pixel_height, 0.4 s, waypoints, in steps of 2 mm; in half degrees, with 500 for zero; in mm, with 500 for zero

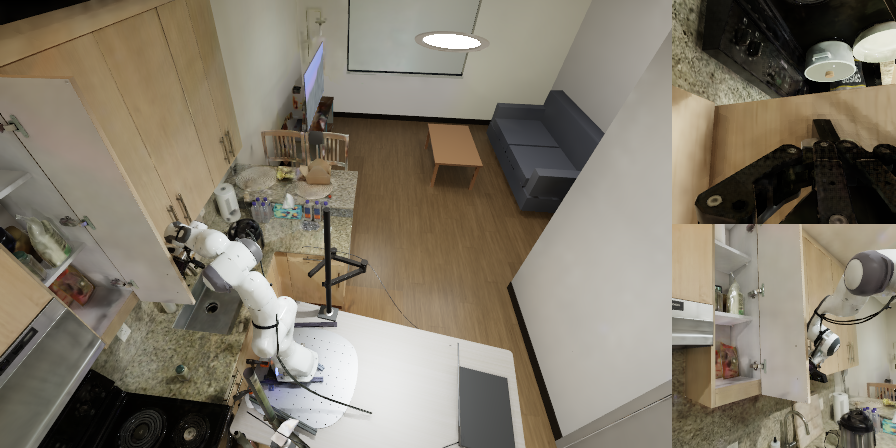R -778 1231 842, -41 56 -72, 87 1 -49, 0. Camera 1858, 0 69 72, 100 0 0

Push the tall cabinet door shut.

R158303313500527499500
